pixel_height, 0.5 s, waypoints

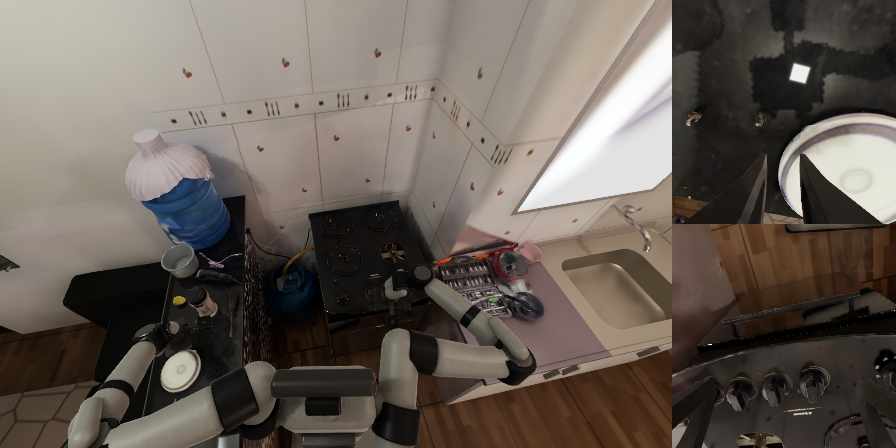R 160 985 420, 5 100 1, -100 5 4, 89. L -515 975 295, -1 100 2, 42 2 -91, 20. Camera 1159, -2 77 63, 100 3 0

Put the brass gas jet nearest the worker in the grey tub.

R387307174500500500500 L189338188498500499502
